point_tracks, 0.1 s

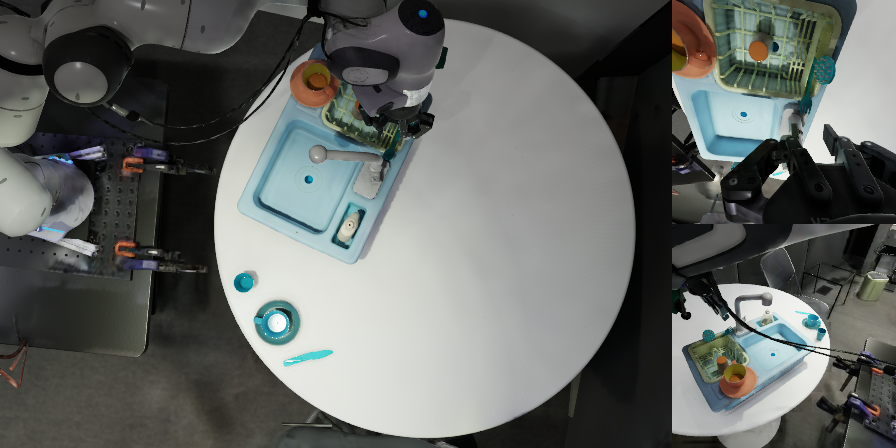R 104 -167 1328, -5 39 92, 96 27 -6, 33. Camera 1516, 0 -7 -100
0: (399.4, 100.9, 1.217)
1: (377.3, 132.2, 1.329)
2: (404.3, 139.5, 1.326)

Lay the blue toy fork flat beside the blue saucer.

0: (398.7, 102.9, 1.235)
1: (378.7, 134.6, 1.347)
2: (404.7, 143.2, 1.341)
